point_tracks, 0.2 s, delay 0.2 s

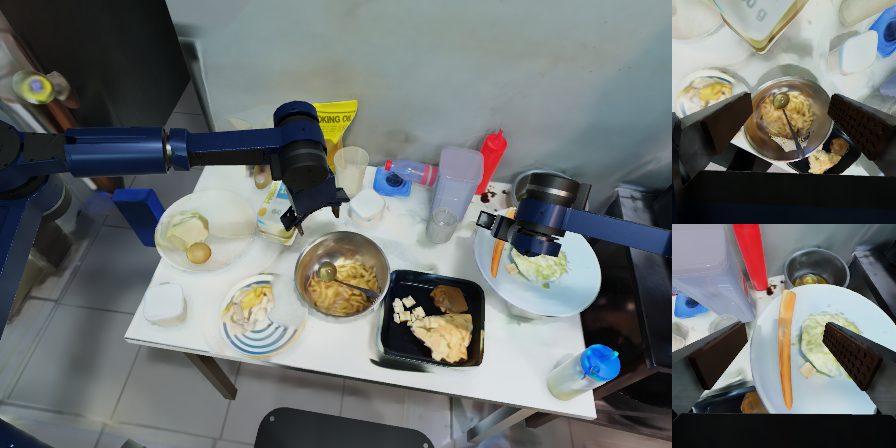R 365 7 899, 28 -6 96, 91 34 -24, 74. L -37 -3 888, 5 43 90, 89 -44 15, 73. Camera 931, 0 -57 -82
0: (516.8, 231.8, 0.785)
1: (487.5, 219.6, 0.911)
2: (532.5, 234.9, 0.888)
10: (311.9, 194.2, 0.780)
11: (337.9, 212.7, 0.896)
12: (297.7, 232.5, 0.881)

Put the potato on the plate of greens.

0: (518.4, 229.3, 0.777)
1: (488.5, 217.1, 0.903)
2: (534.4, 232.6, 0.880)
10: (311.1, 194.0, 0.781)
11: (337.3, 212.4, 0.897)
12: (296.5, 232.6, 0.882)
